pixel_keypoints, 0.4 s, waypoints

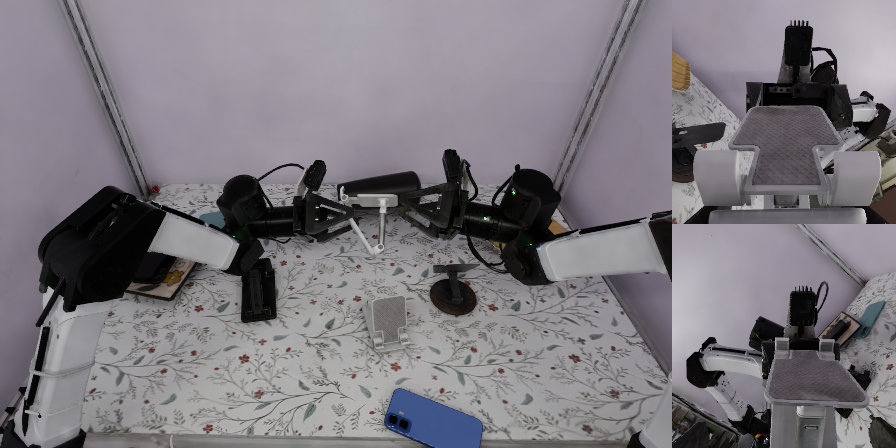R 120 -30 676, -96 -21 17, 13 19 97, 94. L 23 -10 704, 99 -5 -15, -16 -22 -96, 66. Camera 668, -1 -76 -65

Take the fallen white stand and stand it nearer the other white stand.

R615490530545455534547483534 L448497500512486529515495473
